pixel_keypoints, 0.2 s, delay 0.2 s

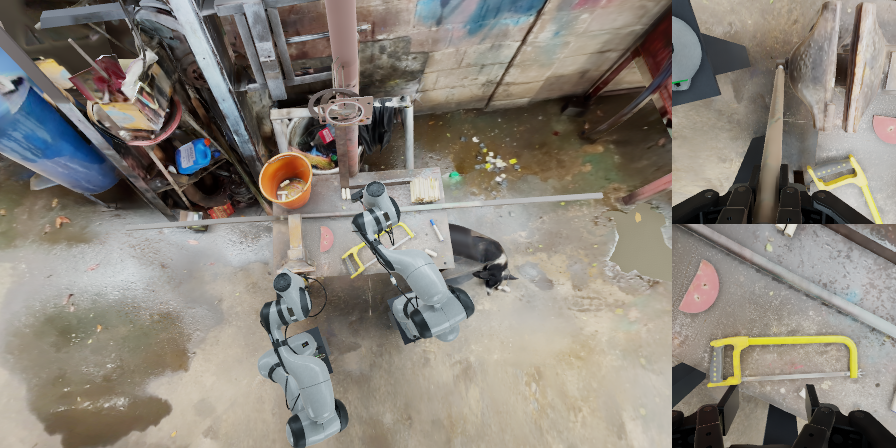R 165 -26 1595, 6 28 96, 86 -50 9, 60. L -120 297 1545, 18 27 95, -11 -95 29, 18. Camera 1889, -6 -28 -96

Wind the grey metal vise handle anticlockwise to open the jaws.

R537479500 L465596499472596497472603501
